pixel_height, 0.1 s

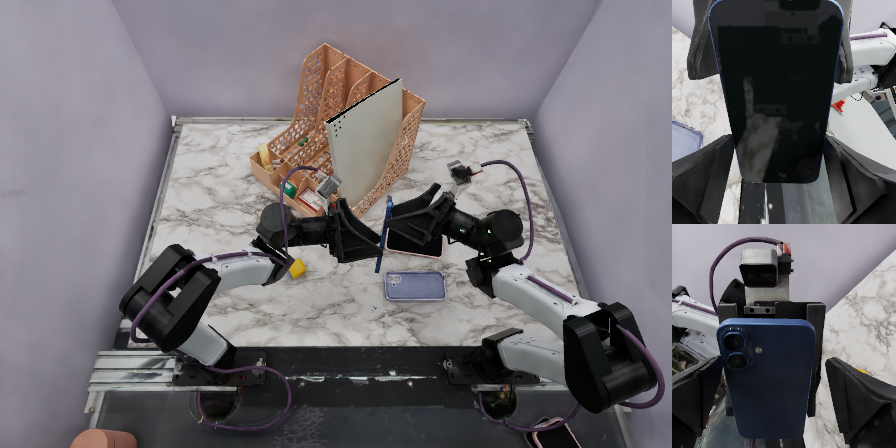R 115 666 405, -91 -22 35, 10 70 71, 84. L 84 704 364, 99 -16 2, -10 -71 -70, 72. Camera 958, 1 87 50, 100 -1 0

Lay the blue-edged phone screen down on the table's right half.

R393216288496498500501 L375240253500497499485
